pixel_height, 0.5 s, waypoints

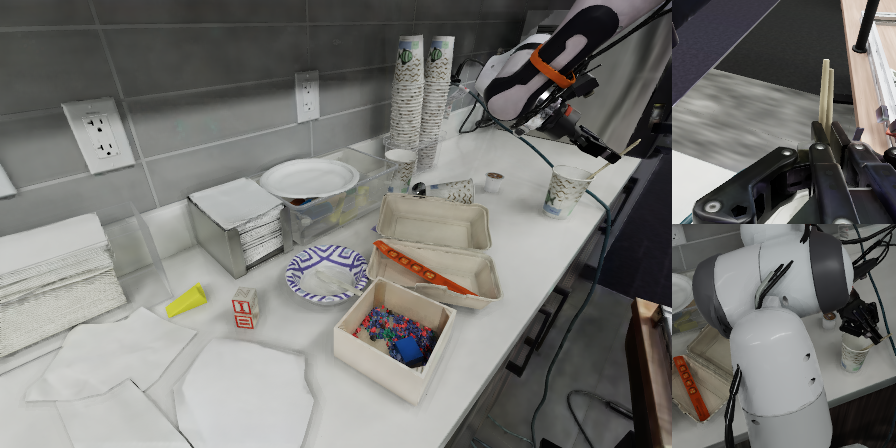R 617 264 693, 80 46 -40, -44 0 -90, 9. Camera 430, 0 54 84, 100 0 0

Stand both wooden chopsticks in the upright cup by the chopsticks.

R607159158502502502492
